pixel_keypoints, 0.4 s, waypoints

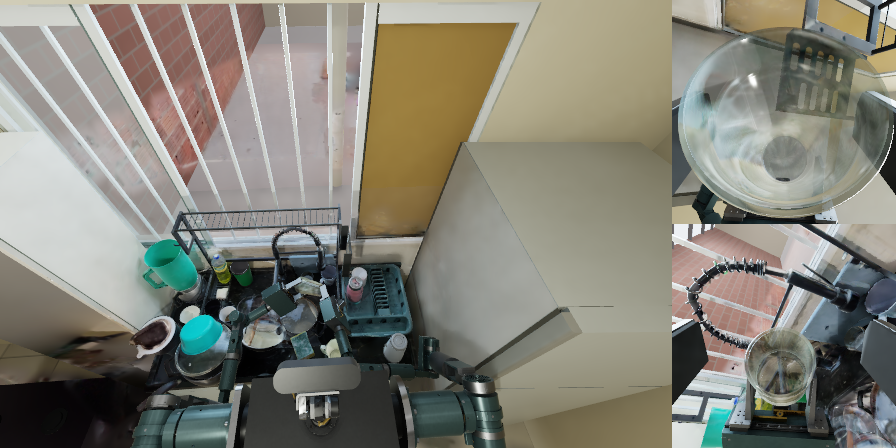R -31 280 1104, -26 -60 75, 40 64 65, 80. L -142 266 1183, 86 -51 5, -37 -69 -63, 70. Camera 1544, 1 -65 -76

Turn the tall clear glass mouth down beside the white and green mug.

R496641511483594510493612510 L446617489468590500474599479
